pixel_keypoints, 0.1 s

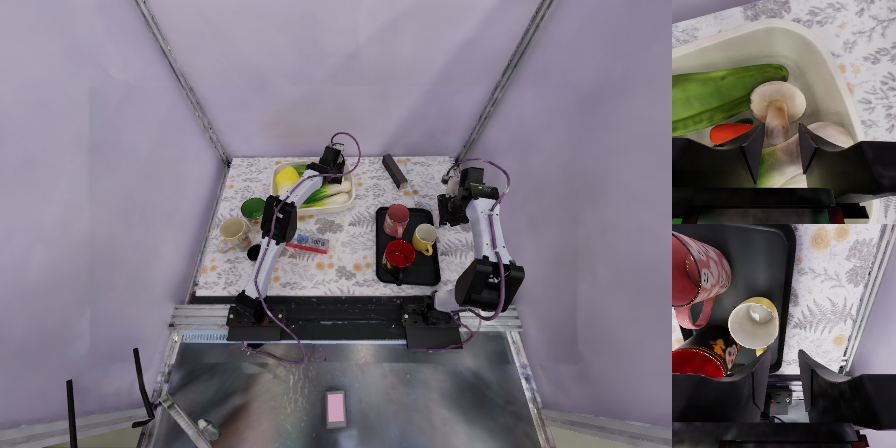R 386 -5 910, 4 13 99, 100 -6 -3, 36. L -7 -207 1156, 20 -26 94, 96 22 -15, 41. Camera 972, -1 -51 -86

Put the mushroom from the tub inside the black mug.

R629487471607494476620492475 L492435500504433501493429499
